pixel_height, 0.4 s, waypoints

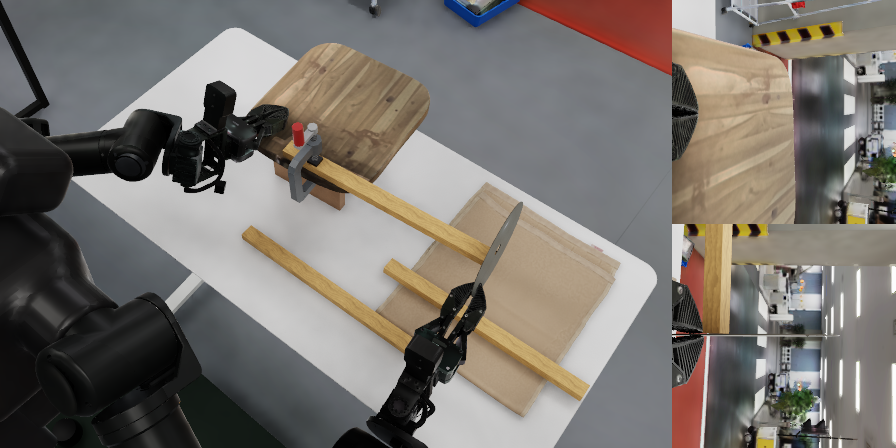R 224 1057 553, 55 -3 83, 83 -3 -55, 2. L -114 1060 949, 61 33 72, 77 0 -64, 0. Camera 1270, -1 84 54, 100 1 0

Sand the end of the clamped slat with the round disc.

R471301167499499500498 L283114207499500501500
